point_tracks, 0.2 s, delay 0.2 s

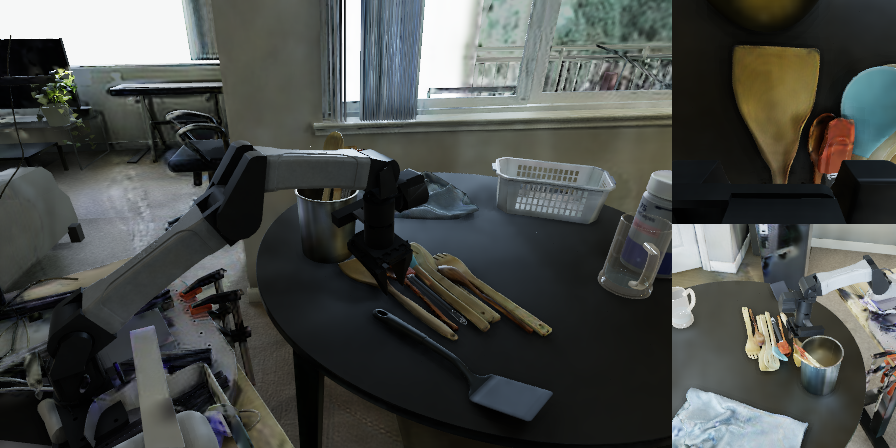R 115 122 802, 7 78 62, 83 -40 40, 38. Camera 498, -1 -89 -45
0: (394.3, 239.9, 0.727)
1: (381.9, 291.7, 0.790)
2: (404.4, 278.4, 0.814)

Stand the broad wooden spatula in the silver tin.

0: (393.0, 245.6, 0.734)
1: (379.2, 296.7, 0.796)
2: (401.4, 283.8, 0.820)
